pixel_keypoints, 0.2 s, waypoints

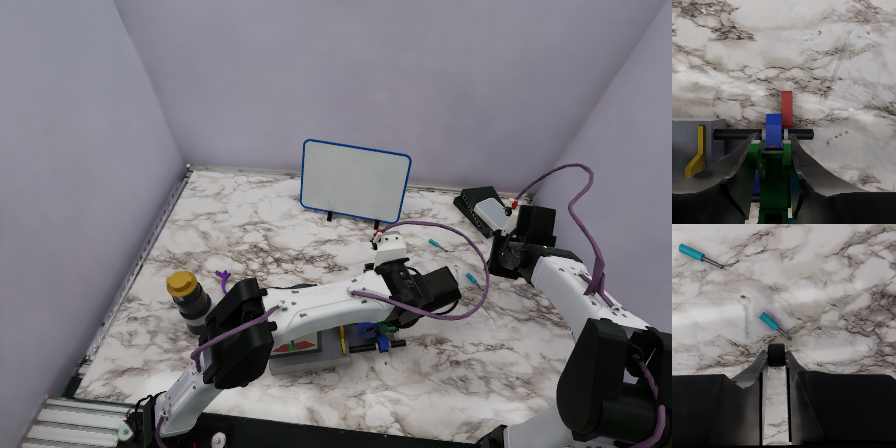R 375 100 831, 11 0 99, 98 18 -11, 15. L 94 146 766, -12 -18 98, 99 -12 10, 26. Camera 810, 3 -63 -78

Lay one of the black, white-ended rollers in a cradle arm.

R675572500651561499660563501 L556636505546600504532603504
